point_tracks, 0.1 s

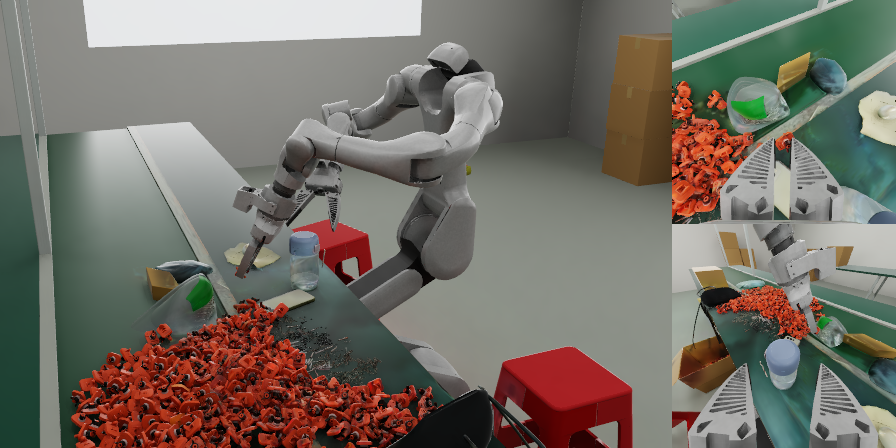R -69 2 1935, -24 83 -49, -95 -11 29, 119. L -231 115 1806, -43 81 40, 23 -33 92, 27. Camera 825, 0 -94 -34
0: (321.8, 188.5, 1.994)
1: (335.1, 227.4, 1.915)
2: (286.4, 221.9, 1.955)
10: (262.5, 231.4, 1.758)
11: (247.0, 266.3, 1.827)
12: (240.6, 273.6, 1.784)

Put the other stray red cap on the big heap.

0: (321.7, 188.5, 1.995)
1: (335.2, 227.4, 1.915)
2: (286.2, 221.9, 1.955)
10: (261.6, 242.9, 1.695)
11: (245.1, 278.9, 1.762)
12: (239.0, 285.8, 1.724)
